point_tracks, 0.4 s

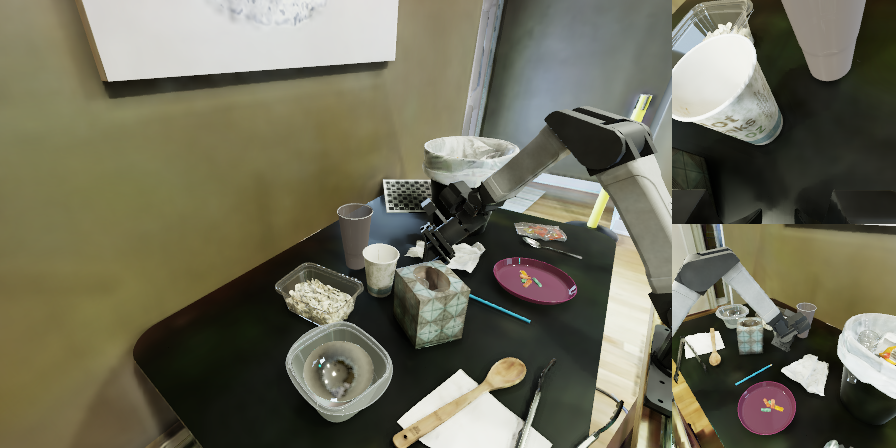R 231 122 836, -75 60 27, 22 -16 96, 28. Camera 546, -3 -89 -46
0: (465.4, 244.1, 0.804)
1: (426.0, 274.3, 0.813)
2: (425.0, 268.8, 0.859)

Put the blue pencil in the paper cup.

0: (472.3, 230.4, 0.774)
1: (440.5, 270.3, 0.800)
2: (443.3, 264.8, 0.842)
